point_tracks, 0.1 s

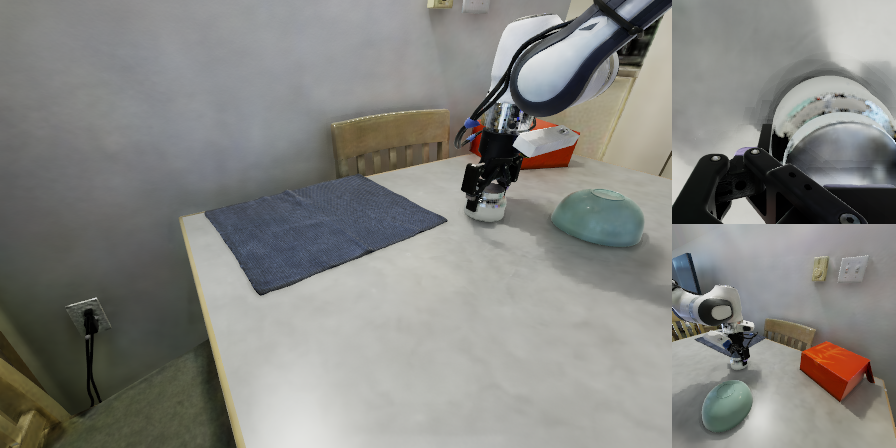R 326 -42 707, 1 87 50, -88 25 -42, 80. Camera 343, -1 -87 -50
0: (498.4, 151.0, 0.647)
1: (500.2, 199.8, 0.728)
2: (468.8, 210.0, 0.686)

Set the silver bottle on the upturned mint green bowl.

0: (500.9, 140.7, 0.637)
1: (500.1, 192.0, 0.715)
2: (472.9, 200.3, 0.680)
